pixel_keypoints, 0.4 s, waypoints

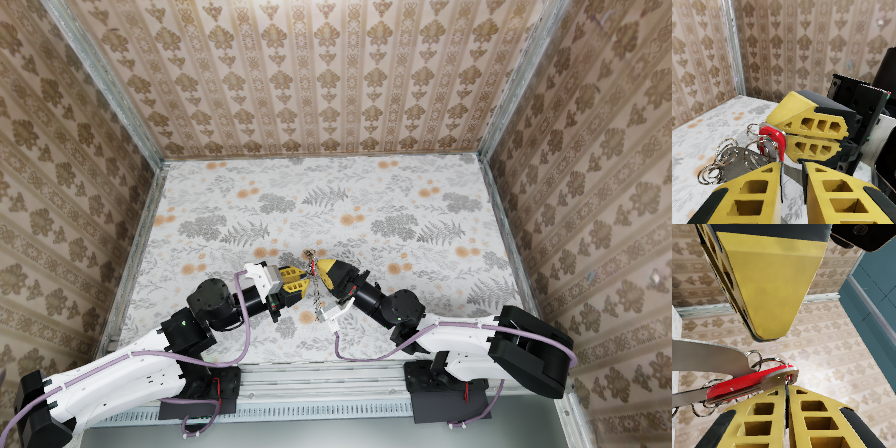R -29 87 761, -81 -59 1, 26 -38 -89, 1. L -69 115 749, 89 -36 27, 45 74 -50, 13. Camera 973, -1 -53 -85

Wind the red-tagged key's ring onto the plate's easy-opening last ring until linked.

R532611500485562496488560504 L407617495464585500457567499
